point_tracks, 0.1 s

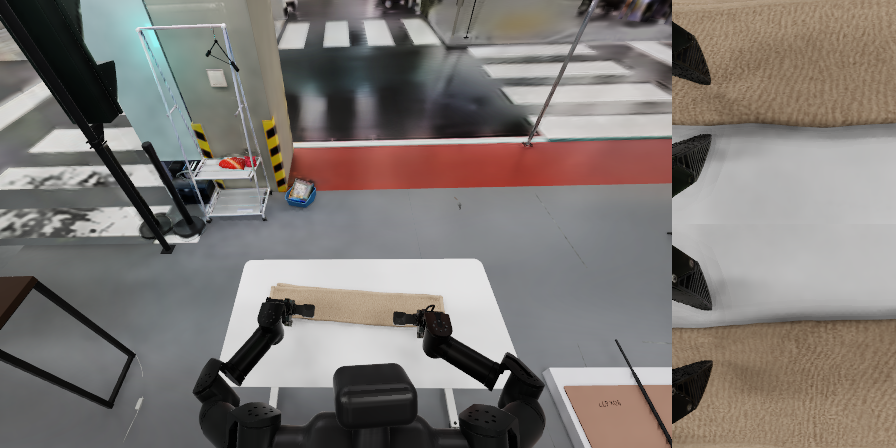R 352 430 1310, 7 38 92, 9 -92 38, 49. L -195 399 1361, 6 38 92, -9 92 -38, 48. Camera 1281, -3 -68 -73
0: (424.2, 322.6, 1.200)
1: (418.8, 333.6, 1.297)
2: (418.6, 316.7, 1.323)
10: (286.1, 310.9, 1.250)
11: (290.7, 322.4, 1.348)
12: (292.9, 306.4, 1.374)

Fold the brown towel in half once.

0: (424.2, 323.0, 1.199)
1: (418.8, 328.5, 1.305)
2: (418.7, 322.4, 1.314)
10: (286.3, 311.8, 1.252)
11: (291.6, 318.3, 1.357)
12: (292.4, 312.4, 1.367)
